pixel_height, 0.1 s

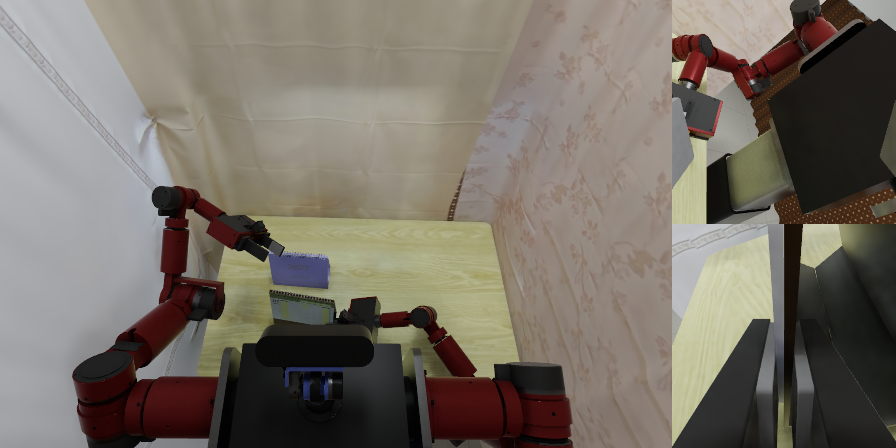R -31 1145 367, -91 40 6, 17 25 95, 4. L -178 846 460, 83 10 -54, -28 -78 -57, 78. Camera 1229, -1 84 54, 100 1 0

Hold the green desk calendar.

R332324085499500500496 L271252382500500500501
